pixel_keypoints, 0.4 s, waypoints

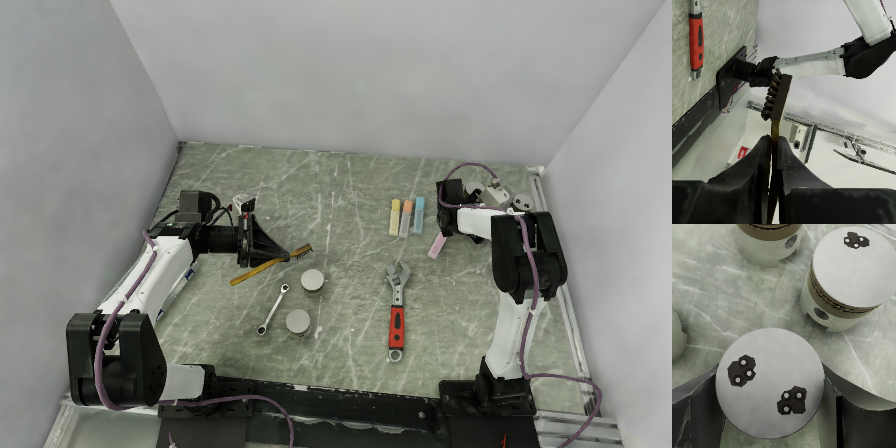R 411 0 1032, 83 -6 56, 41 74 -53, 56. L -109 61 763, 96 3 28, 22 -67 -70, 6. Camera 901, 0 -53 -85

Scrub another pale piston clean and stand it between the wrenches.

R620520414631487426643498453 L386544500448539503446549497
